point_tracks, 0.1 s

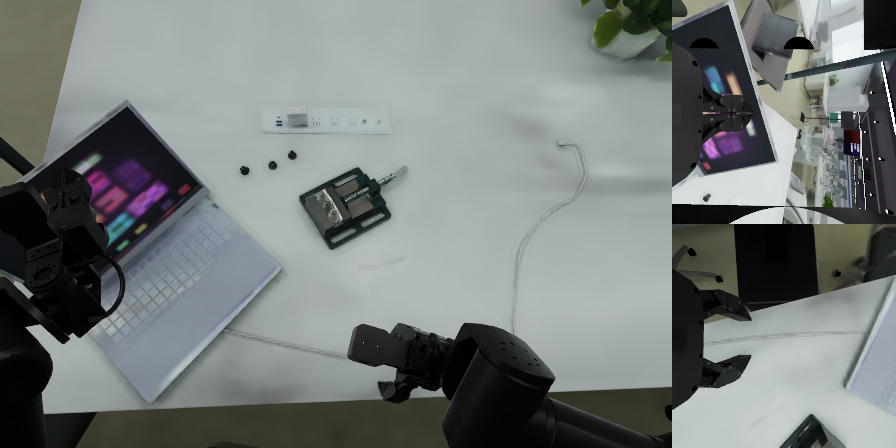R 96 250 792, -22 34 92, 24 -89 39, 70. L -420 -70 690, -43 -59 68, 89 -38 24, 0. Camera 852, 8 -38 -92
0: (415.4, 359.7, 0.682)
1: (384.6, 389.2, 0.775)
2: (394.2, 338.5, 0.809)
10: (69.0, 224.2, 0.608)
11: (74.3, 177.0, 0.693)
12: (61.1, 181.6, 0.688)

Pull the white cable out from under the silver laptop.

0: (406.9, 358.9, 0.690)
1: (382.3, 389.5, 0.784)
2: (389.9, 339.0, 0.818)
10: (58.6, 214.5, 0.629)
11: (64.1, 170.1, 0.713)
12: (51.2, 174.6, 0.708)
